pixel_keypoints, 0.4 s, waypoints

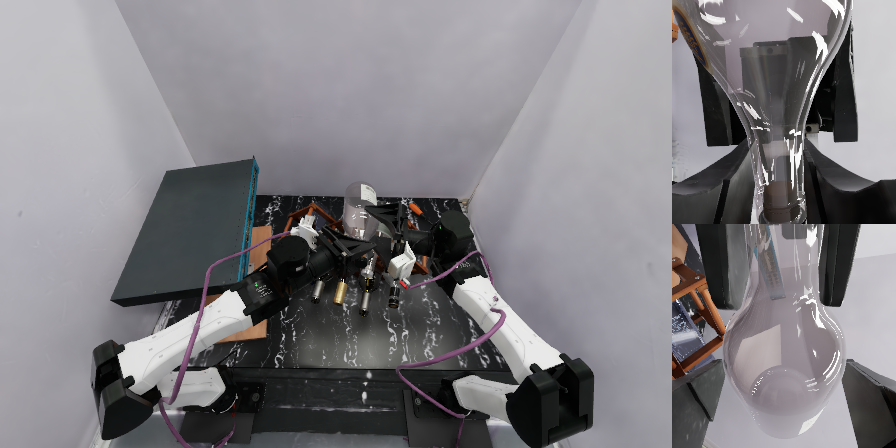R 79 3 653, -99 -14 9, 3 -72 -69, 88. L 69 56 597, 77 -41 48, 7 -70 -71, 30. Camera 875, 3 -63 -78

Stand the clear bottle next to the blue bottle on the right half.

R579509495529518486533478503 L488577496532529502530543483
